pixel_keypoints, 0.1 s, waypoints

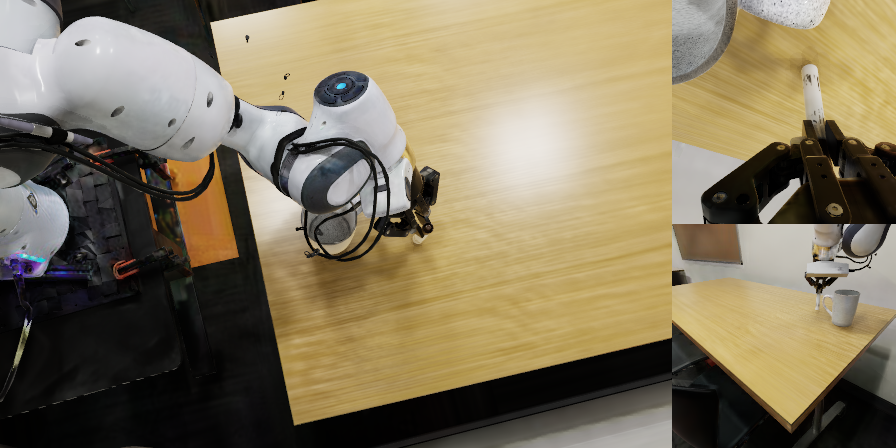R 137 3 1115, 38 50 78, 66 -74 15, 16. Camera 1193, 0 -21 -98

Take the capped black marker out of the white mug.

R569448512587516510595503508
